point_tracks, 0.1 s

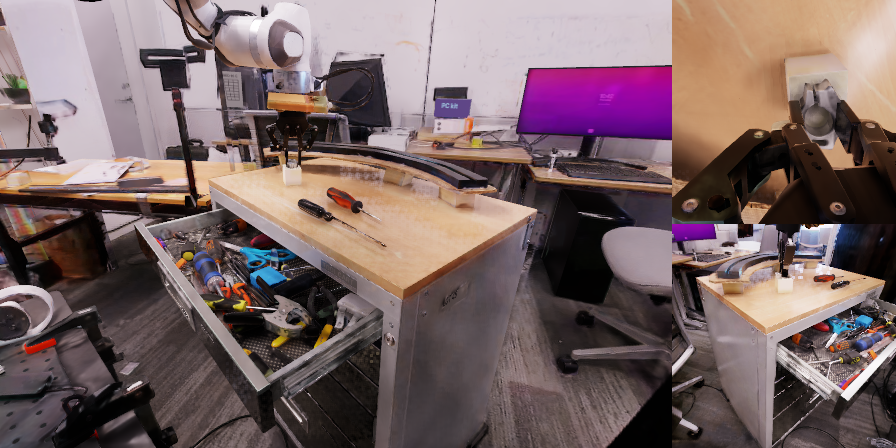R -114 -170 881, -4 89 45, -98 4 -17, 26. Camera 263, 0 -91 -40
0: (292.3, 113.1, 0.827)
1: (301.6, 160.0, 0.885)
2: (284.4, 160.1, 0.877)

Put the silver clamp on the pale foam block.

0: (291.4, 112.4, 0.823)
1: (295.1, 159.9, 0.877)
2: (287.4, 159.8, 0.873)
